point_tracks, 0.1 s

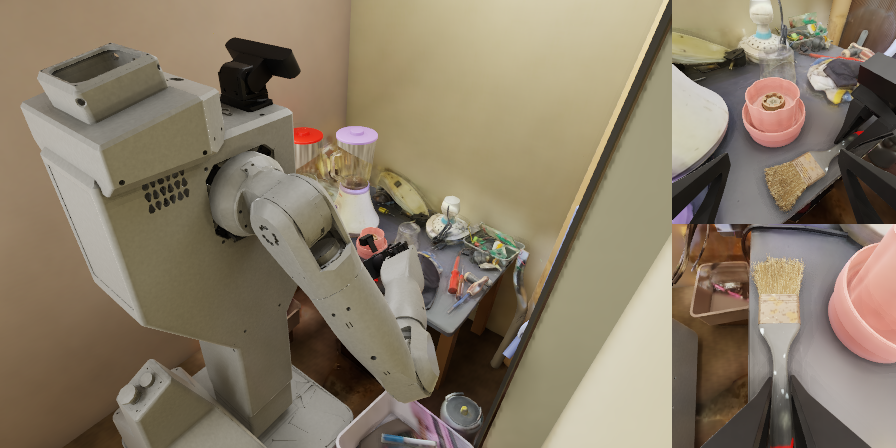R 100 156 1450, -45 30 84, 76 -36 53, 15. L 6 32 1463, 90 20 38, 22 55 -81, 89. Camera 964, 0 -83 -56
0: (385.3, 262.3, 1.349)
1: (362.0, 272.4, 1.440)
2: (369.6, 268.0, 1.459)
10: (304.9, 226.5, 1.417)
11: (341.4, 242.8, 1.419)
12: (334.4, 224.6, 1.507)

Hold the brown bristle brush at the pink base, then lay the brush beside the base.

0: (384.9, 264.3, 1.352)
1: (363.7, 273.3, 1.449)
2: (368.1, 270.8, 1.460)
10: (304.6, 226.5, 1.418)
11: (341.1, 243.0, 1.419)
12: (334.1, 224.6, 1.507)
